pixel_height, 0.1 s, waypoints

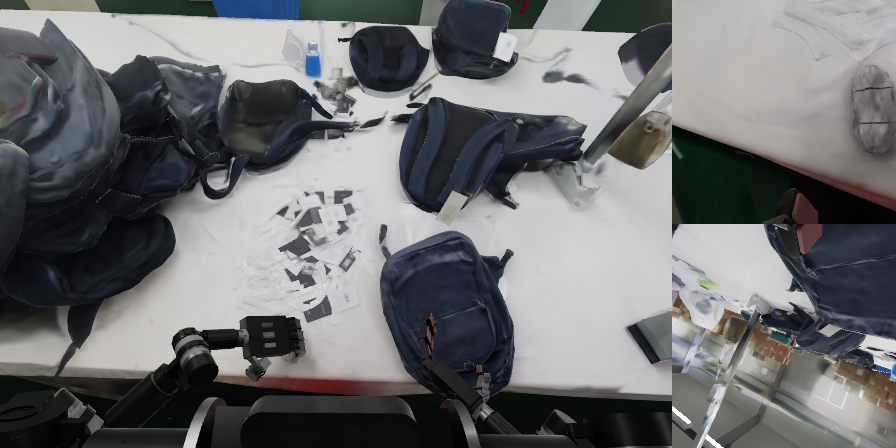R 369 1193 256, 18 88 45, -34 -37 87, 112, tips -37 85 166, 50 207 225, 47 234 200, 46 253 168. L -219 1302 262, 29 68 -67, -20 -64 -74, 113, tips -32 -92 164, 41 -215 211, 37 -242 186, 33 -258 153. Camera 1390, 0 87 49, 100 0 0

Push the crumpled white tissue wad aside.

R461365188506471508501t499500499i500500500m498501501r500500500 L263358117494501495499t500500500i500500500m500500500r500500500
